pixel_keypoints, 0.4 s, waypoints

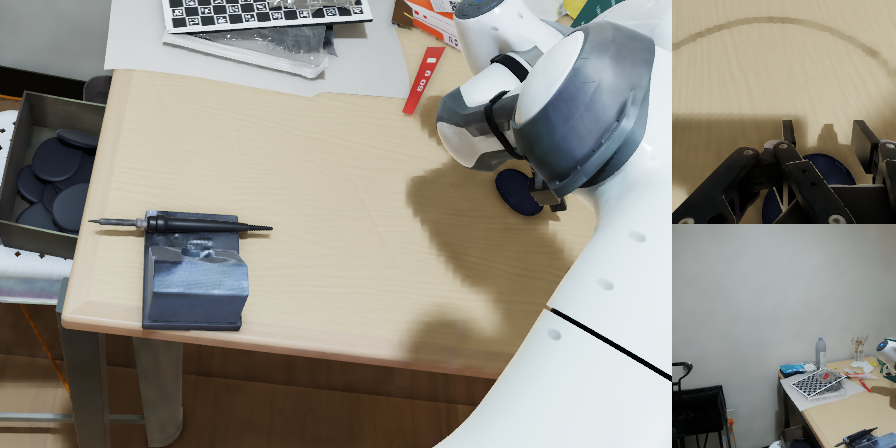R 314 -47 1139, 43 59 68, -21 80 -57, 45. Camera 867, 26 -51 -82

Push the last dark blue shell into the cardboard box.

R701376518723434516722484519
